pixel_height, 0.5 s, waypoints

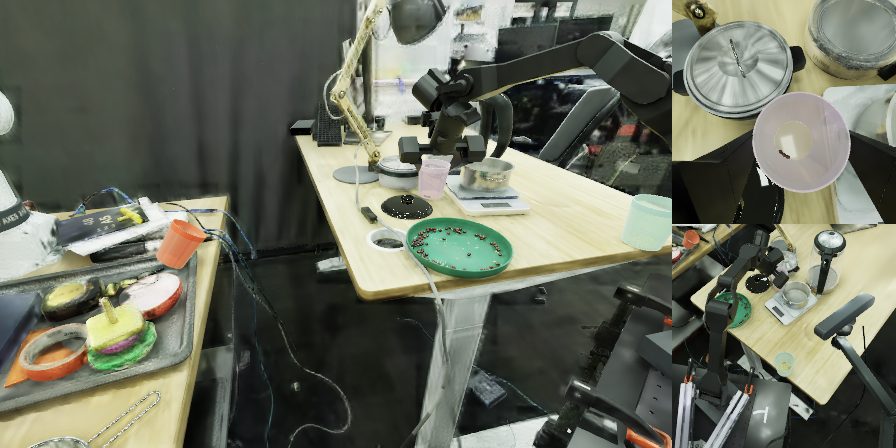R 234 263 763, 1 82 58, 100 0 -2, 69. Camera 337, -1 48 88, 100 2 0

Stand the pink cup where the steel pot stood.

R437145130500500500488
